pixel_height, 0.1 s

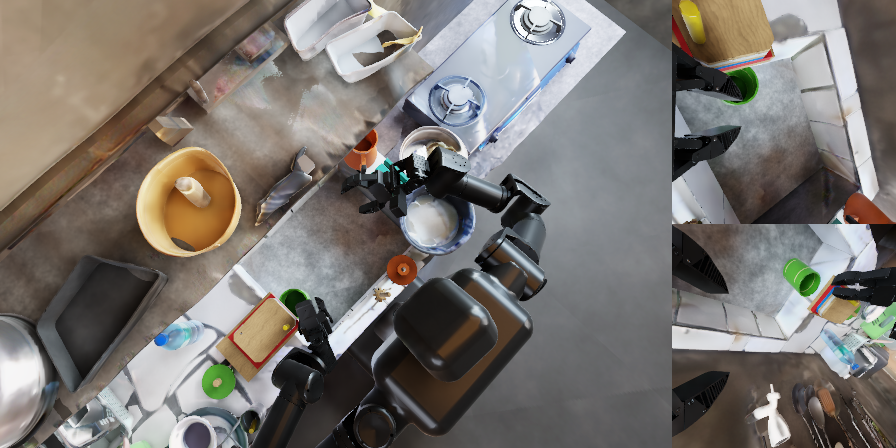R 32 1126 280, -81 53 -26, -59 -70 41, 94. L -80 1247 -24, -19 82 53, 93 -2 36, 35. Camera 1472, 0 98 19, 100 0 0

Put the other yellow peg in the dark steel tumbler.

R347203346500500500500 L305309261502532502501
